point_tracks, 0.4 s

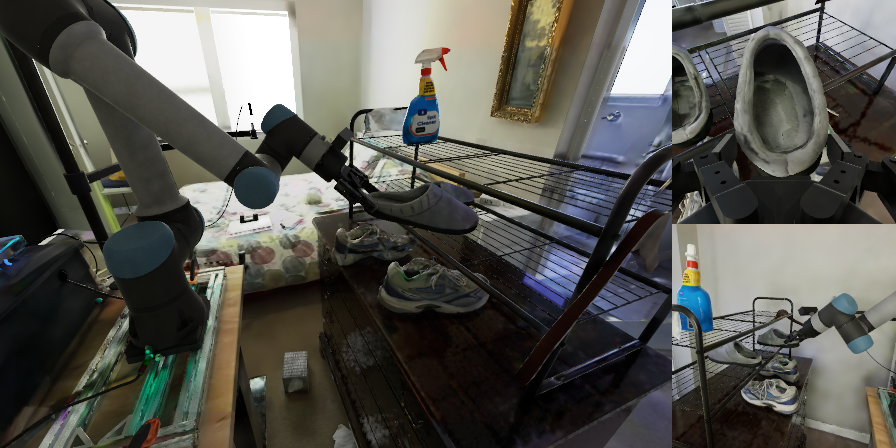R 90 -58 639, 78 61 14, -21 47 -86, 78. Camera 474, -3 -90 -44
0: (334.5, 167.5, 0.622)
1: (375.8, 192.1, 0.681)
2: (372.1, 208.3, 0.597)

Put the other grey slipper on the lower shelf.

0: (388.2, 195.1, 0.604)
1: (419.9, 210.7, 0.678)
2: (431.9, 221.5, 0.627)
